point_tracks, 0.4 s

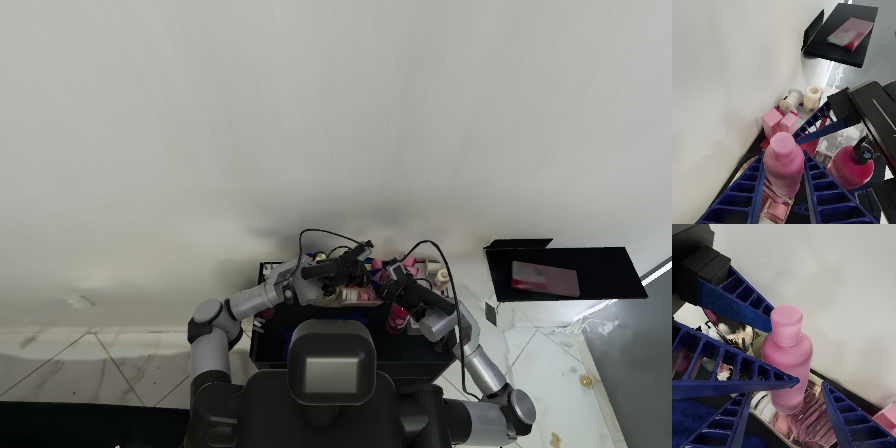R 134 157 1248, -56 -37 74, 79 -51 35, 62. L 128 128 1221, 78 -10 62, 47 74 -48, 35. Camera 1412, 1 -56 -83
0: (403.6, 291.7, 1.159)
1: (367.9, 280.3, 1.234)
2: (387.3, 266.0, 1.262)
10: (347.7, 271.4, 1.147)
11: (381.5, 271.8, 1.208)
12: (372.3, 258.0, 1.234)

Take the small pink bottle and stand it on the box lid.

0: (401.3, 290.2, 1.167)
1: (365.7, 279.1, 1.241)
2: (385.3, 264.7, 1.270)
10: (347.7, 271.5, 1.147)
11: (380.9, 270.9, 1.209)
12: (372.9, 258.9, 1.232)
